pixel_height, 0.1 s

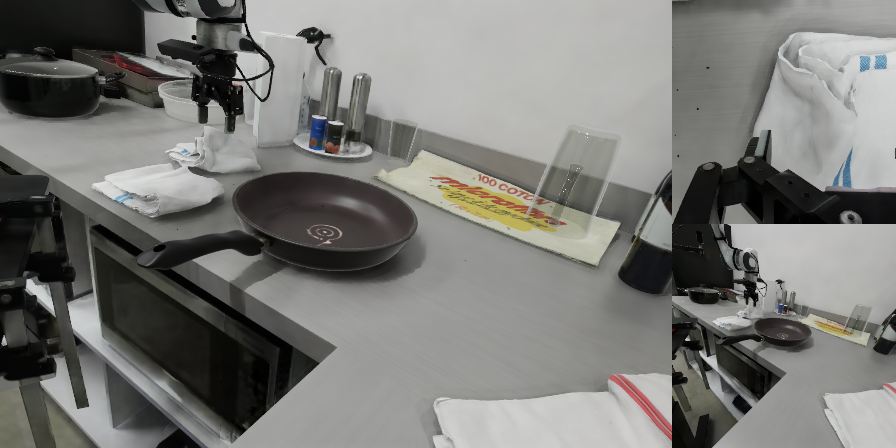R -230 258 939, 0 100 -2, -78 1 62, 89. Camera 343, 6 43 90, 99 -14 0

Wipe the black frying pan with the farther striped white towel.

R217136070502498500500
